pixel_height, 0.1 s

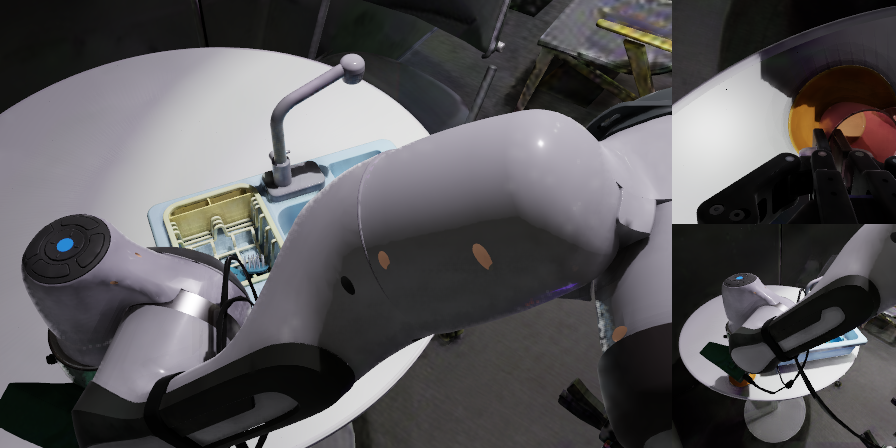R -244 724 325, -10 99 7, -91 -12 40, 5. Camera 772, 0 76 65, 100 0 0

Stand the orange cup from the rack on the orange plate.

R137417047499498501496
